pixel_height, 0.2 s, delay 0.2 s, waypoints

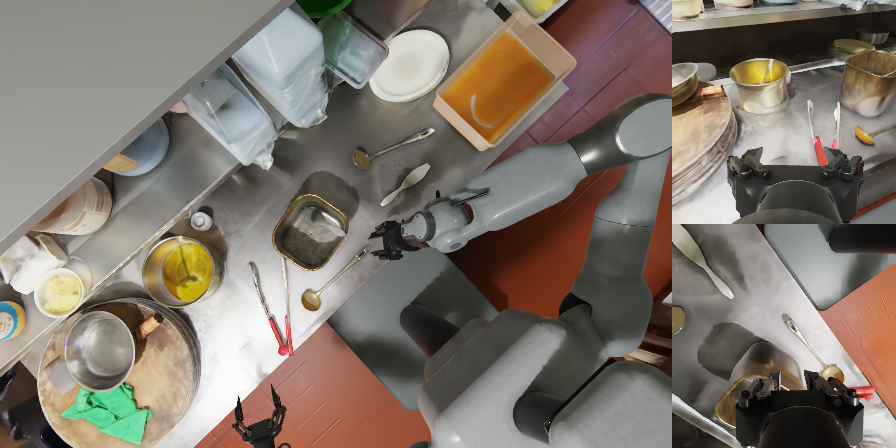R 92 1107 27, -38 92 -9, 12 -5 -99, 35. L -207 1149 -349, -28 58 76, 94 0 34, 89. Camera 1319, 0 100 7, 100 0 0

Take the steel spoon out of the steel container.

R356242212509527480499
